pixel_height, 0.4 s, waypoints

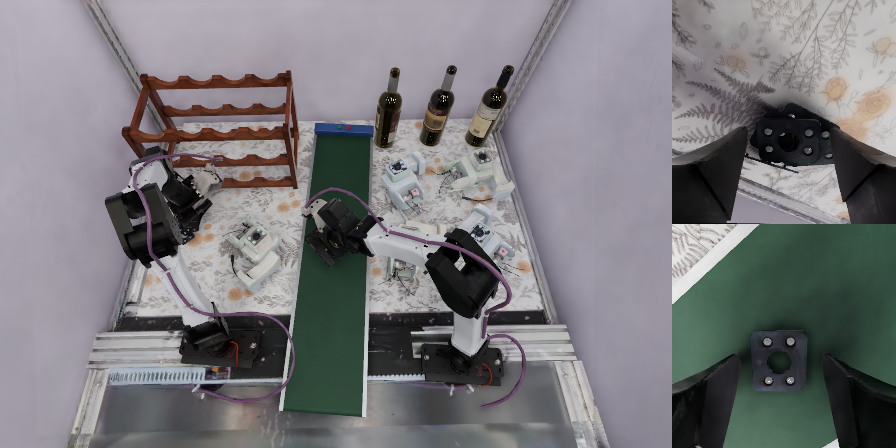R -14 938 441, -41 83 38, 67 -1 74, 69. L -437 953 554, 21 97 15, 60 -1 -80, 70. Camera 987, 0 88 48, 100 0 0

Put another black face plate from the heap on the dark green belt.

R332248049500500500499 L191216035496499498499
